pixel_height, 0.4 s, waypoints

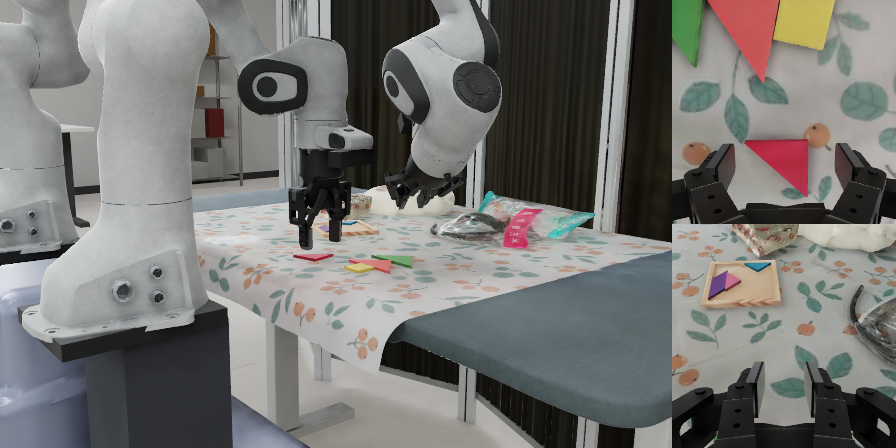R 132 179 1152, -16 58 80, 98 -2 21, 28. L -26 244 1129, -1 100 0, -62 0 -78, 68. Camera 280, 0 19 98, 100 0 0

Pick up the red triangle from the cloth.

R413199102500502503500 L322241034500500500501
